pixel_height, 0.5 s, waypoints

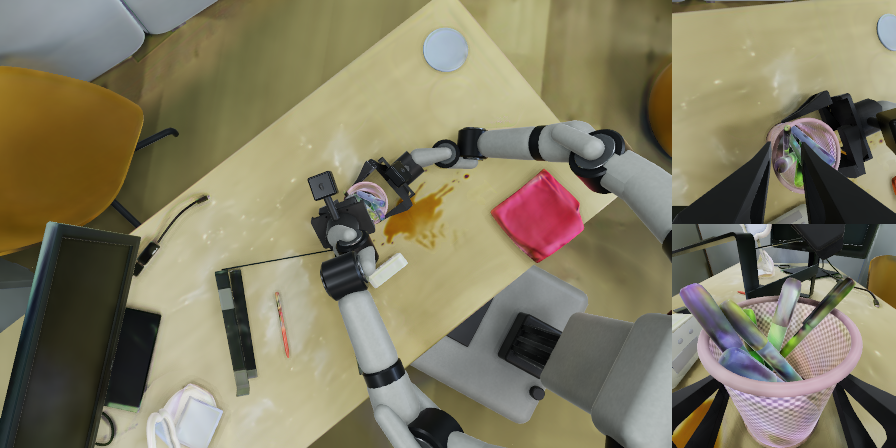R 68 1151 123, -74 18 -64, -66 -1 76, 84. L 20 1057 116, 5 82 57, 92 -27 30, 26. Camera 1200, 0 100 7, 100 0 0

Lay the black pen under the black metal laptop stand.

R367204049500500500493 L346195120500499500494
